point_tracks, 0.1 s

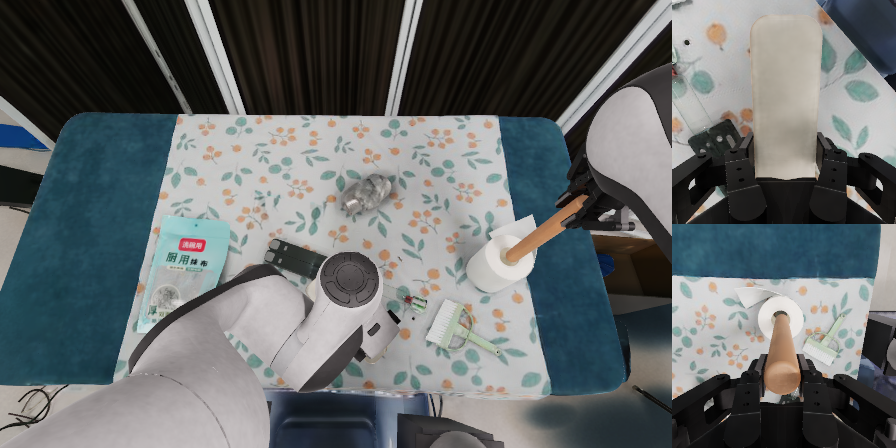R 348 -21 539, -2 41 91, 1 91 -41, 25. L 17 186 723, 0 38 93, -74 63 -25, 49. Camera 831, 0 -39 -92
0: (633.7, 164.9, 0.429)
1: (567.4, 196.6, 0.548)
2: (575.6, 223.9, 0.530)
10: (345.9, 307.5, 0.612)
11: (331.7, 329.6, 0.715)
12: (357.1, 305.5, 0.732)

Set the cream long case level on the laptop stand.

0: (633.5, 165.1, 0.429)
1: (569.5, 204.0, 0.543)
2: (573.3, 216.4, 0.535)
10: (338.8, 286.0, 0.626)
11: (333.9, 305.0, 0.732)
12: (343.1, 294.0, 0.741)
